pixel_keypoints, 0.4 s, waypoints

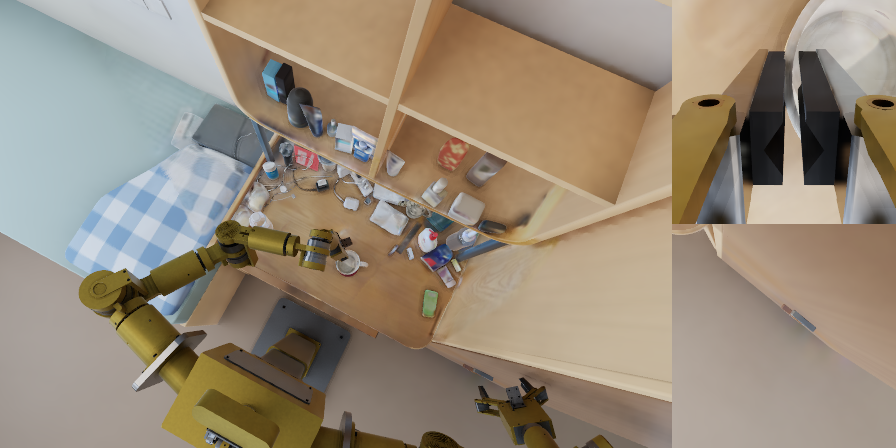R 427 417 1014, 13 -3 99, 96 -25 -13, 91. L 26 103 1422, 18 19 96, 40 88 -25, 5. Camera 1500, 1 -20 -98

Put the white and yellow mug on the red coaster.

R679773500 L501535503510551501504532505
